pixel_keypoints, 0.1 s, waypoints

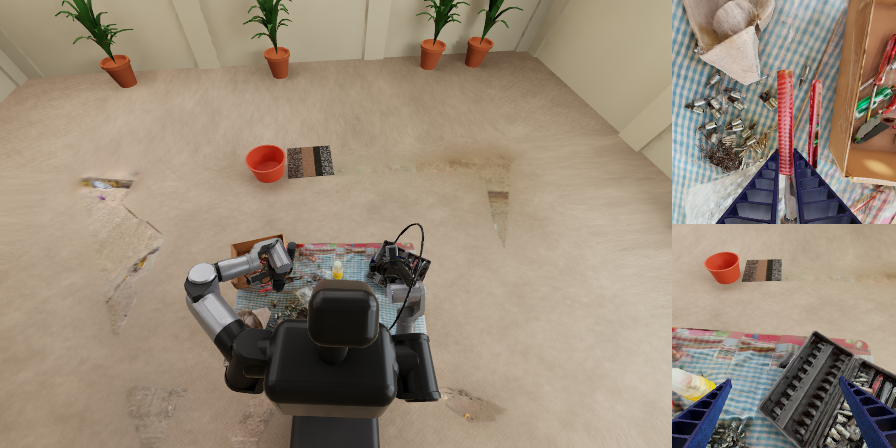R 214 145 1181, -11 -37 92, 99 -11 8, 103. L -267 278 1207, -24 60 76, -34 -79 51, 15. Camera 1308, 0 -56 -83

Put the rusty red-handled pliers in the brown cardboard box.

L438566511436581507437587514
